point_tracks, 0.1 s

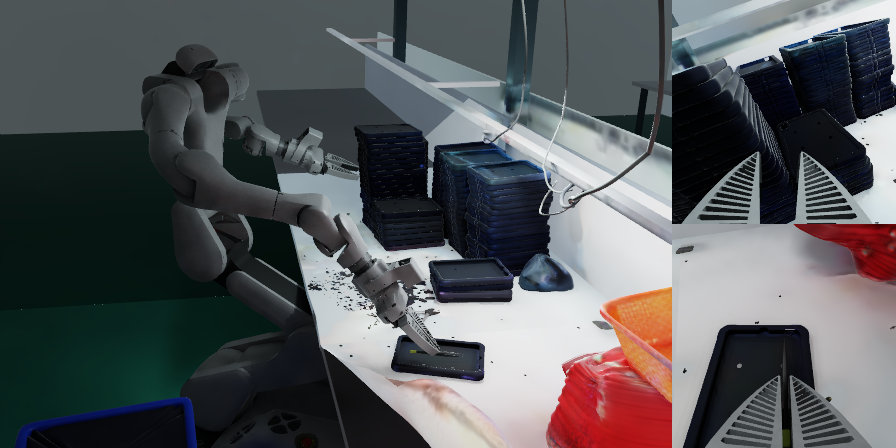R 215 276 1550, 63 76 14, -20 34 -92, 6. L 59 -169 2267, 92 29 25, 2 61 -79, 41. Camera 841, 0 -94 -34
0: (398.8, 307.9, 1.533)
1: (432.7, 344.9, 1.562)
2: (431.9, 350.9, 1.538)
10: (320.0, 160.6, 2.237)
11: (354.6, 177.5, 2.243)
12: (353.9, 167.2, 2.291)

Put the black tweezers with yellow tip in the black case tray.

0: (397.7, 313.6, 1.540)
1: (430.5, 351.6, 1.567)
2: (429.7, 356.4, 1.548)
10: (320.0, 160.6, 2.237)
11: (354.6, 177.6, 2.242)
12: (353.9, 167.1, 2.291)
